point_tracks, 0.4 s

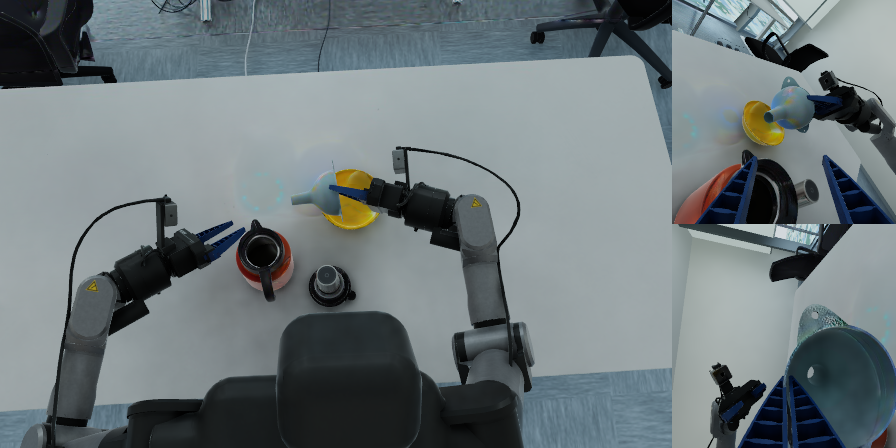R -1 -72 1231, -95 -24 21, 18 14 97, 2. L -203 11 1181, 79 -47 39, 53 22 -82, 56. Camera 1363, 0 -31 -95
0: (391.7, 203.0, 1.206)
1: (334.4, 188.2, 1.220)
2: (336.4, 190.3, 1.242)
10: (179.0, 259.5, 1.134)
11: (241.1, 233.9, 1.150)
12: (226.0, 225.3, 1.212)

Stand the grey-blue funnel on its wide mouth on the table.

0: (386.2, 207.9, 1.199)
1: (329.2, 189.5, 1.203)
2: (330.0, 191.6, 1.223)
10: (185.7, 247.5, 1.144)
11: (247.5, 223.9, 1.152)
12: (235.5, 216.9, 1.217)
